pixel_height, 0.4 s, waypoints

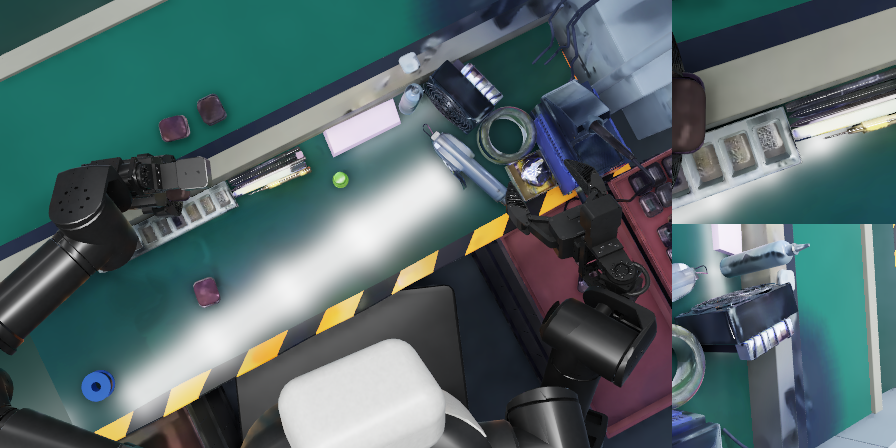R 326 1214 151, -30 58 75, 93 0 37, 92. L -284 1327 131, 18 98 5, 11 3 -99, 48. Camera 1422, 0 100 5, 100 0 0

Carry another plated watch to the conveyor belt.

L135146097500446494493
